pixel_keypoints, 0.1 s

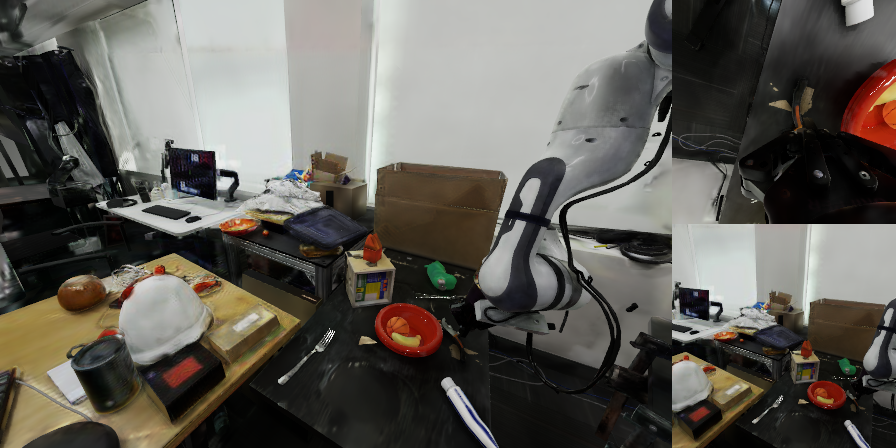R 342 289 659, -14 86 50, -98 -20 8, 0. Camera 565, 1 -93 -36

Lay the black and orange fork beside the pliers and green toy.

R646613499630660500623657500
